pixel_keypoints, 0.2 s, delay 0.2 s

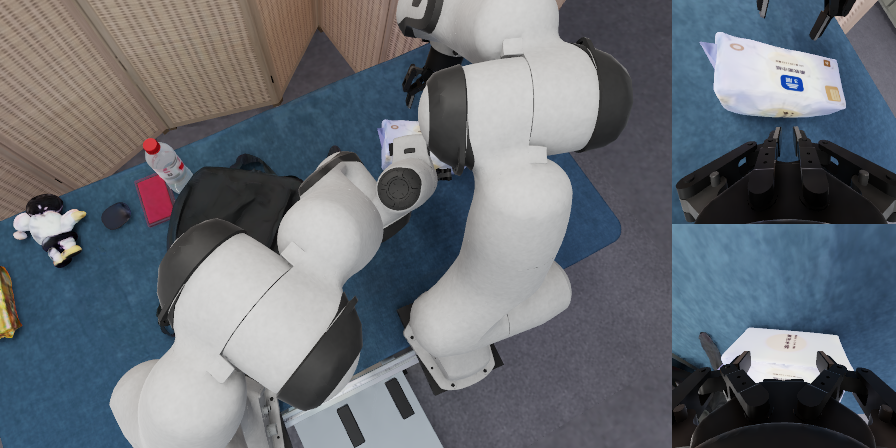R 222 -285 1042, -13 62 77, 99 7 11, 85. L 205 -113 992, 32 -17 93, 94 -7 -33, 16. Camera 1036, 0 -28 -96

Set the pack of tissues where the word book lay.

R601286556567344552604350552 L578440567589432563581433557
